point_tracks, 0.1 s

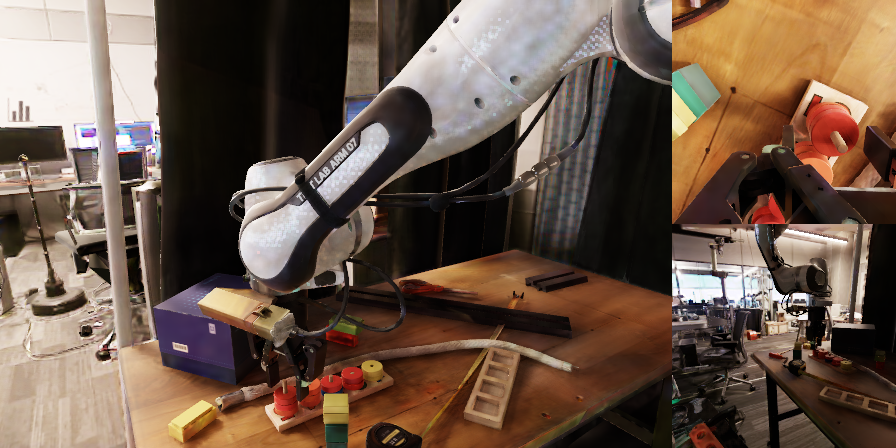R -74 247 669, 2 97 25, -82 -13 56, 51. Camera 461, -3 -97 -25
0: (283.5, 314.3, 0.639)
1: (305.3, 394.8, 0.649)
2: (270.3, 379.1, 0.688)

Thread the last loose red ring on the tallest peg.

0: (285.8, 282.8, 0.637)
1: (308.3, 363.9, 0.647)
2: (273.0, 350.4, 0.686)
